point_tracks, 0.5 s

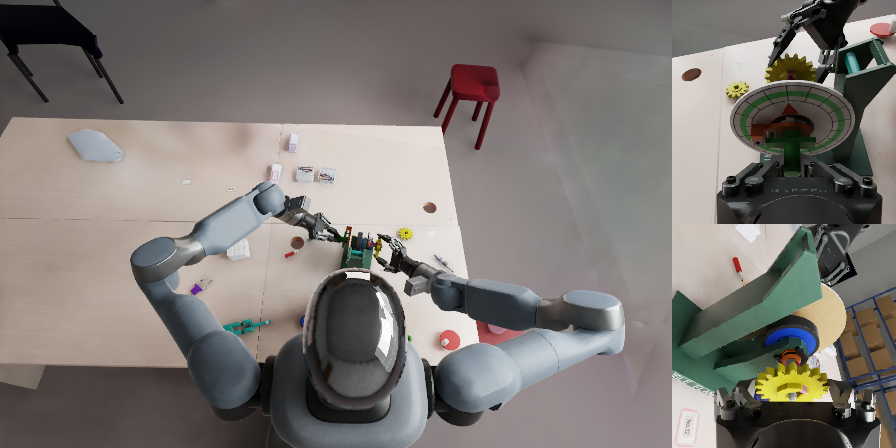R 135 71 1284, -61 -41 68, 11 -89 -44, 77. L 8 49 1293, 69 41 59, -19 89 -41, 18. Camera 1247, 1 -52 -85
0: (403.0, 262.8, 1.203)
1: (374.5, 257.8, 1.306)
2: (379.2, 232.5, 1.263)
10: (312.2, 223.9, 1.221)
11: (337.3, 244.0, 1.285)
12: (339.4, 233.6, 1.300)

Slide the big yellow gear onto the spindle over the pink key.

0: (401.4, 262.2, 1.204)
1: (373.9, 252.0, 1.298)
2: (376.6, 237.6, 1.273)
10: (312.2, 223.9, 1.221)
11: (337.8, 241.6, 1.289)
12: (338.9, 236.1, 1.297)
